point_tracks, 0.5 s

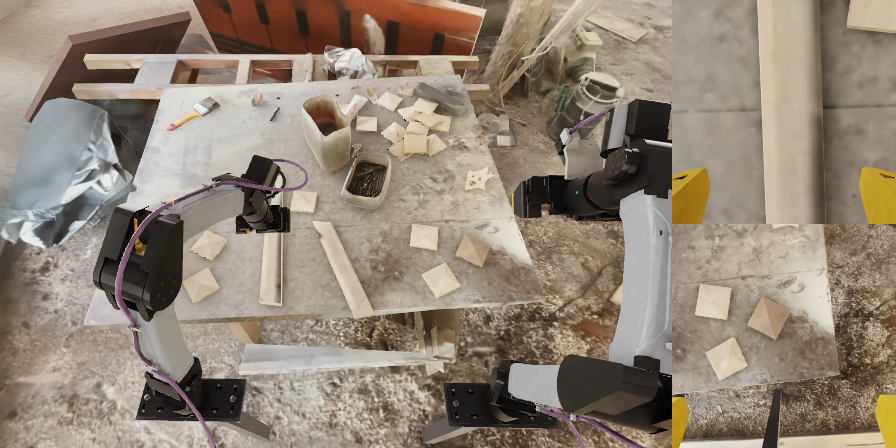R 374 -32 644, 4 10 99, 100 2 -4, 93. L -174 5 937, 2 26 97, 100 -3 -1, 74. Camera 843, -2 -56 -83
0: (598.4, 192.2, 0.525)
1: (519.2, 204.6, 0.646)
2: (586.1, 206.0, 0.642)
10: (256.1, 212.4, 0.821)
11: (285.5, 225.5, 0.936)
12: (248.1, 226.8, 0.937)

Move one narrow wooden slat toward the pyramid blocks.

10: (261.4, 216.8, 0.847)
11: (288.5, 228.1, 0.964)
12: (252.2, 230.3, 0.962)
